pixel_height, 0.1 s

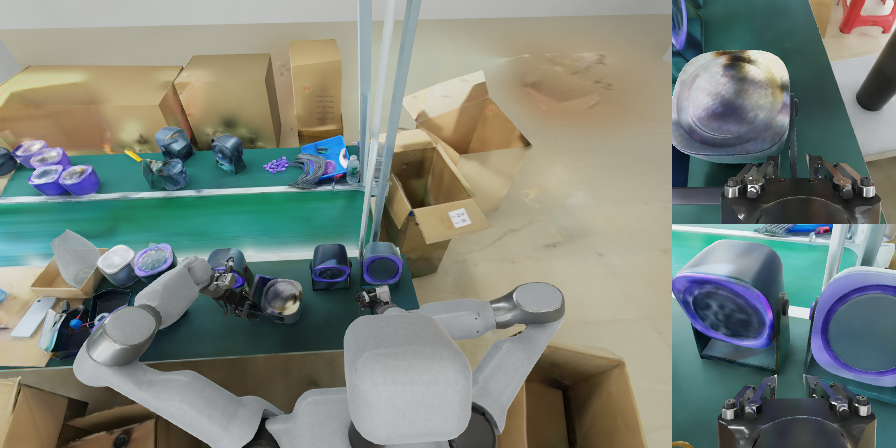R 93 1028 561, -24 65 72, 95 0 32, 30. L -285 1050 480, 49 87 -6, -12 0 -99, 29. Camera 1137, 0 76 65, 100 0 0

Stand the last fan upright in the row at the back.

R362291109500500500501 L257314086500500503501
